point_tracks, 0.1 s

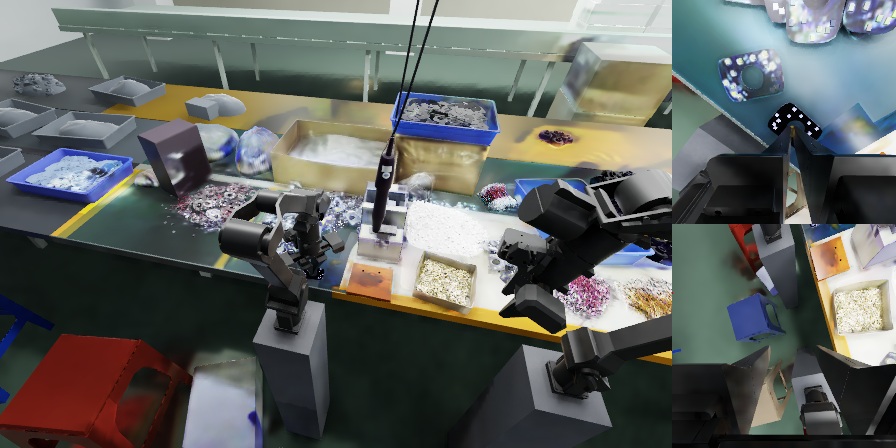R 292 131 540, -37 67 65, 47 -47 75, 53. L -68 130 883, 0 74 67, 85 -36 39, 2. Camera 715, 0 -73 -68
0: (566.8, 259.4, 0.462)
1: (506.3, 315.9, 0.513)
2: (508.9, 287.9, 0.567)
10: (309.0, 240.4, 0.802)
11: (315.0, 269.2, 0.887)
12: (308.1, 272.5, 0.878)

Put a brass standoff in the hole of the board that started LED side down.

0: (566.8, 259.4, 0.462)
1: (506.3, 315.8, 0.513)
2: (508.9, 287.9, 0.567)
10: (309.0, 240.5, 0.802)
11: (314.8, 269.4, 0.887)
12: (308.3, 272.4, 0.879)
